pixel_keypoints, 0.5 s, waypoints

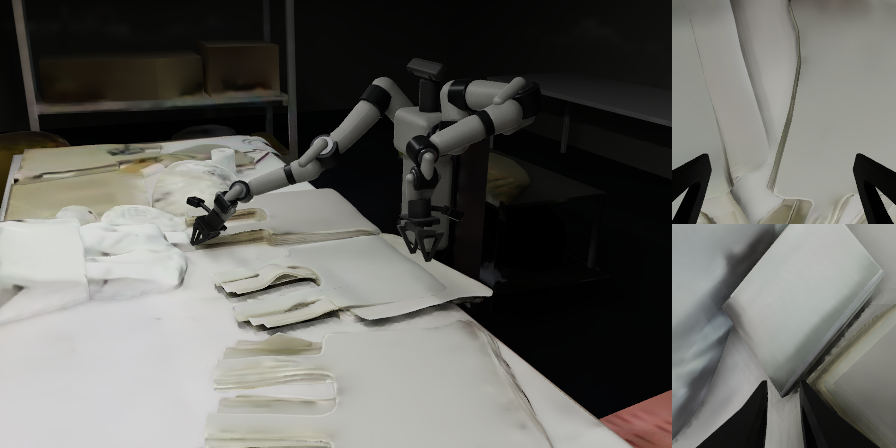R -442 55 2144, -65 66 38, 40 -12 91, 20. L 205 70 1655, 4 98 18, 28 17 -94, 89. Camera 820, 0 -94 -34

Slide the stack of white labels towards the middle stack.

R383490501358528503364526499 L583471500594550498574536502
